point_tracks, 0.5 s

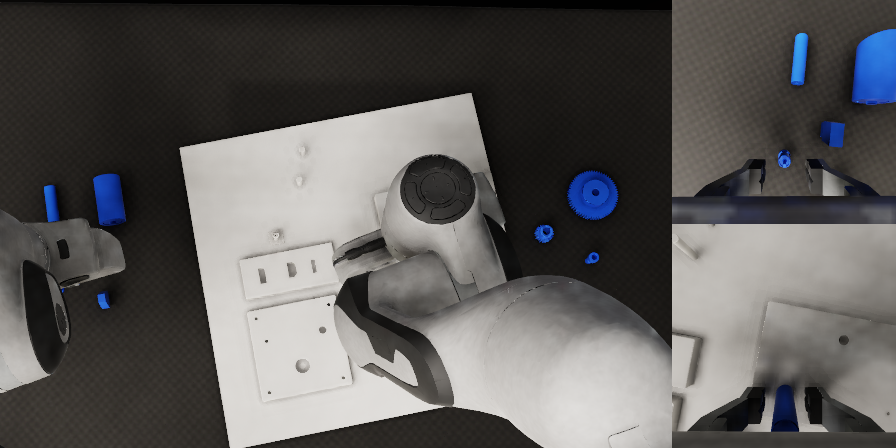R 94 29 1105, 0 22 98, 93 -36 8, 34. L -344 73 1095, 0 21 98, 96 -28 6, 35. Camera 1121, 0 -21 -98
0: (421.7, 227.0, 0.988)
1: (392.4, 256.2, 1.103)
2: (433.1, 240.0, 1.108)
10: (16.2, 267.9, 0.978)
11: (73.2, 278.1, 1.097)
12: (28.4, 291.0, 1.094)

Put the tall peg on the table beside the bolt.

0: (421.6, 226.8, 0.988)
1: (397.8, 254.1, 1.104)
2: (428.0, 242.0, 1.107)
10: (16.0, 268.7, 0.977)
11: (73.1, 278.8, 1.096)
12: (28.1, 291.8, 1.093)
